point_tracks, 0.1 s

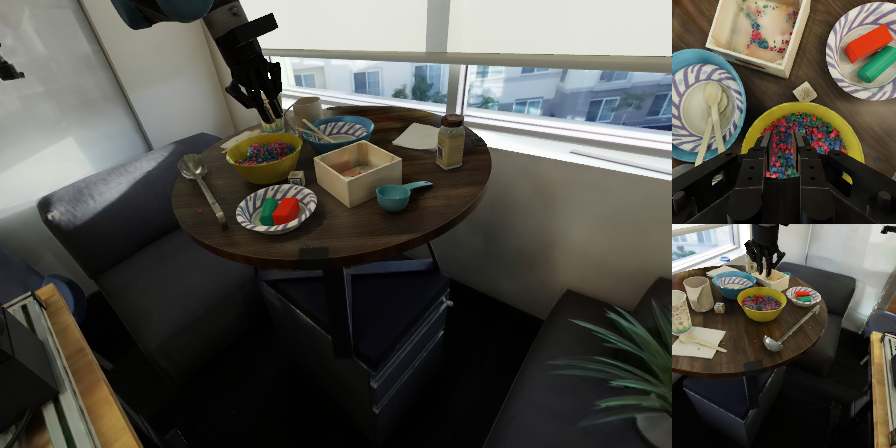R -137 -236 692, 37 78 50, -63 61 -49, 20. Camera 361, -11 -79 -60
0: (242.0, 52.5, 0.632)
1: (277.9, 107.9, 0.702)
2: (264.1, 116.3, 0.683)

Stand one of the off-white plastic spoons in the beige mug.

0: (253.9, 42.1, 0.705)
1: (283.9, 93.7, 0.778)
2: (276.3, 99.3, 0.748)
